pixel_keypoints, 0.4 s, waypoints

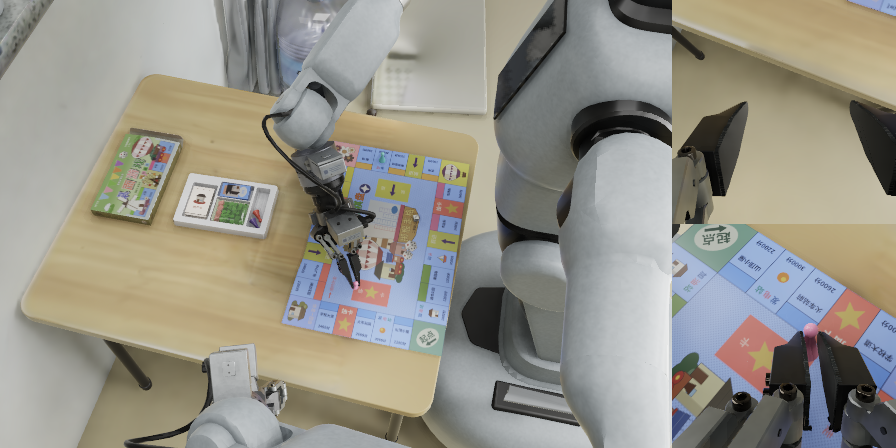R 32 99 1154, 28 91 30, -91 35 -21, 10. L -125 237 977, -6 3 100, 99 -11 7, 62. Camera 1101, -1 -52 -86

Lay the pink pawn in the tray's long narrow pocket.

R455440499473511539462520539 L409772500440737500389748500
